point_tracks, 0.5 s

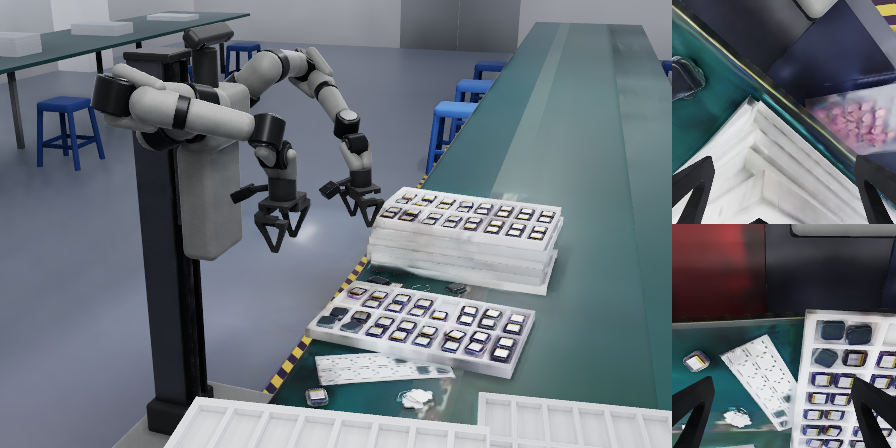R -106 32 1628, 1 94 33, 35 -32 88, 89. L 65 -17 2066, 2 93 36, -44 -31 84, 89. Camera 828, 0 -94 -34
0: (282.4, 183.3, 1.588)
1: (272.9, 248.7, 1.580)
2: (294.5, 230.9, 1.676)
10: (360.6, 173.3, 2.023)
11: (351.5, 211.2, 2.112)
12: (371.2, 224.0, 2.020)

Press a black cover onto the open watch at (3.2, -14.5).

0: (281.7, 184.1, 1.588)
1: (272.0, 249.5, 1.580)
2: (293.6, 231.9, 1.676)
10: (360.3, 174.3, 2.015)
11: (355.0, 214.4, 2.089)
12: (367.0, 222.9, 2.028)
